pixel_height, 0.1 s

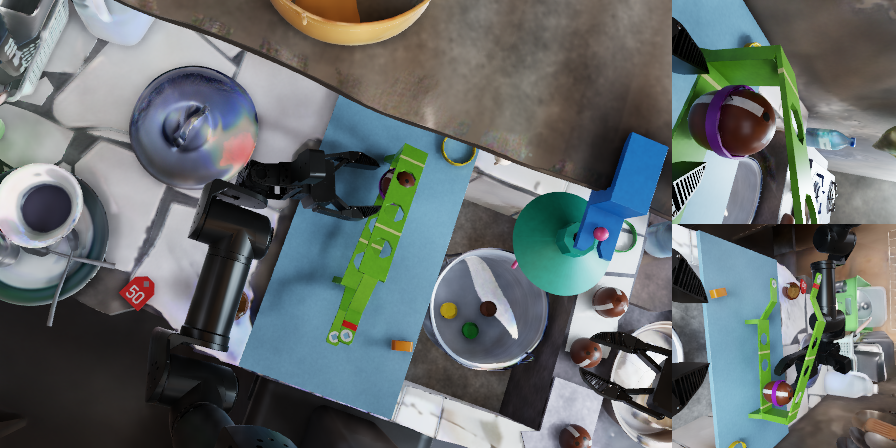R 506 924 -76, -82 44 37, 42 2 91, 48. L 209 1103 215, 96 28 1, 3 -5 -100, 72. Camera 1380, 12 98 13, 99 -12 0

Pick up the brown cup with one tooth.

R590355455500500500499 L376187279500500500501
